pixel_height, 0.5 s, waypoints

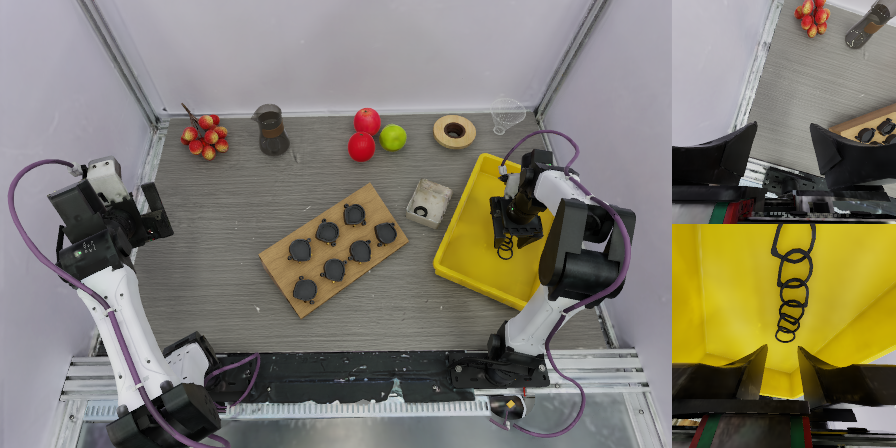R 392 903 466, 2 99 13, 100 -2 0, 50. L -395 698 404, -20 63 75, 95 -5 30, 84. Camera 951, -2 87 50, 100 2 0

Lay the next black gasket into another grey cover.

R509244040498503500501 L139225253500500500500
